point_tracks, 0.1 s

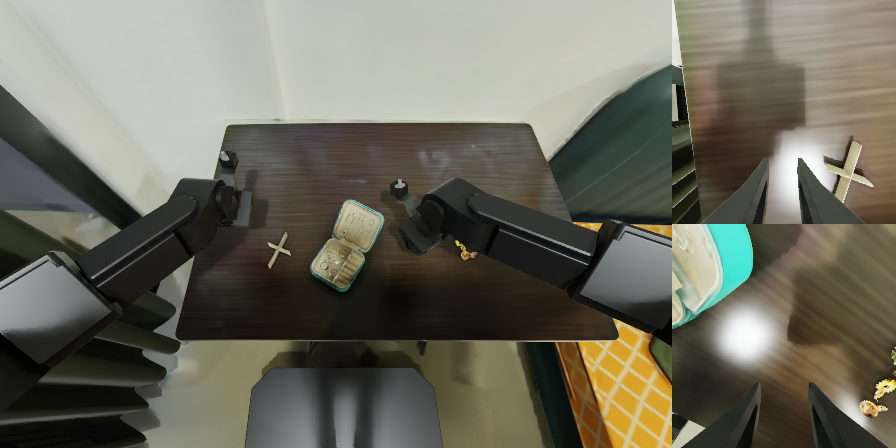R 166 41 626, -7 45 89, 82 -48 31, 37. L -208 -19 644, 2 14 99, 100 7 -3, 21. Base. Camera 637, 0 -50 -87
0: (436.8, 216.6, 0.519)
1: (405.3, 250.3, 0.617)
2: (425.3, 236.7, 0.634)
10: (216.2, 203.5, 0.525)
11: (249.0, 215.6, 0.643)
12: (230.2, 214.3, 0.645)
base: (0.000, 0.000, 0.000)

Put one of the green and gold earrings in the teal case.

0: (441.9, 211.5, 0.525)
1: (410.6, 247.1, 0.621)
2: (431.6, 234.2, 0.639)
10: (216.2, 203.4, 0.525)
11: (249.2, 215.6, 0.643)
12: (230.1, 214.3, 0.645)
base: (0.000, 0.000, -0.001)
